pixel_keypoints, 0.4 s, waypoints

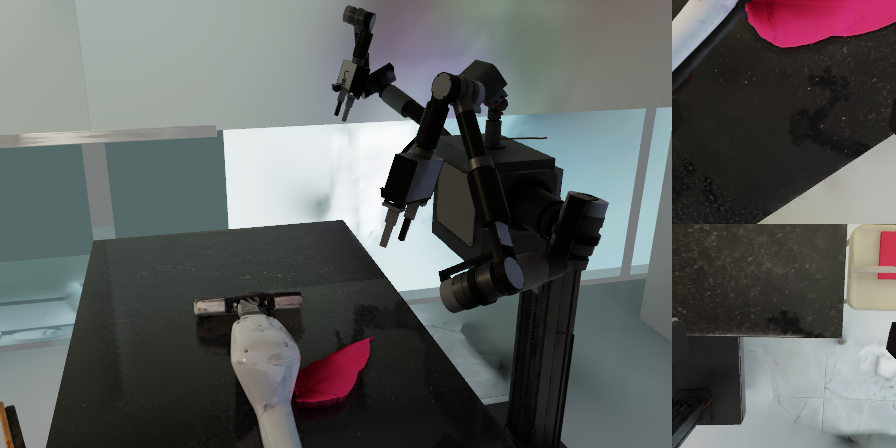R 15 -341 2138, -30 92 26, -25 -34 91, 82. L 110 25 1302, -29 92 26, 45 -11 89, 82. Base. Head 0 40. Camera 812, 0 -94 -34

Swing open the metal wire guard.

R517281500509342500501332500 L578431500566514498548524502 B516511497
